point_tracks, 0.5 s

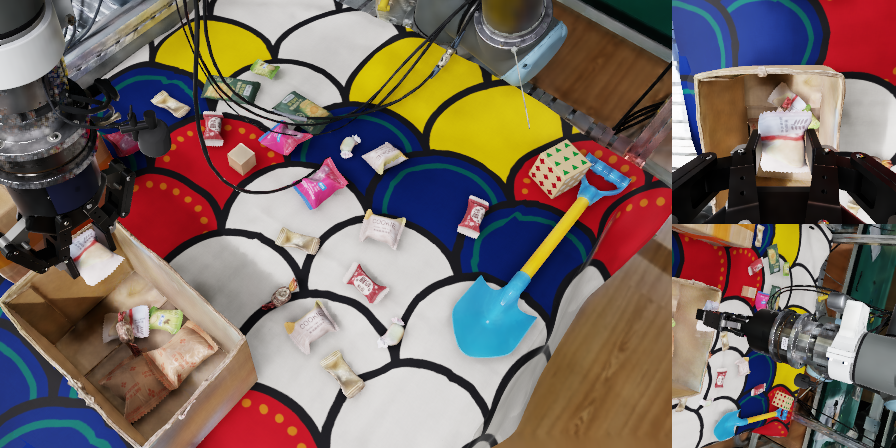R -262 31 600, -12 57 81, 63 -58 50, 41. Camera 744, 4 -49 -87
0: (56.2, 181.1, 0.503)
1: (62.6, 271.2, 0.585)
2: (112.2, 235.7, 0.616)

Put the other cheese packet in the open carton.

0: (56.9, 204.3, 0.509)
1: (55.3, 295.5, 0.586)
2: (116.4, 251.4, 0.625)
